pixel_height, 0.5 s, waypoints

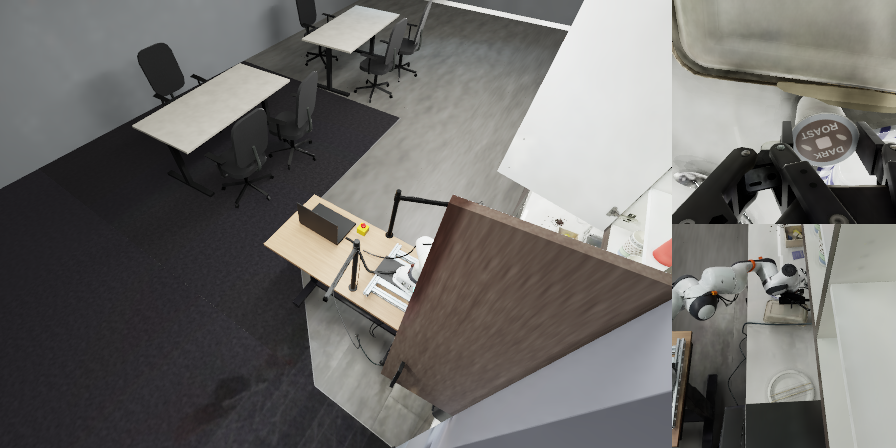R 1326 1834 962, 21 97 15, -77 6 64, 50. Camera 1880, 0 78 62, 100 0 0

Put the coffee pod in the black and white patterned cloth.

R545277096500501502460
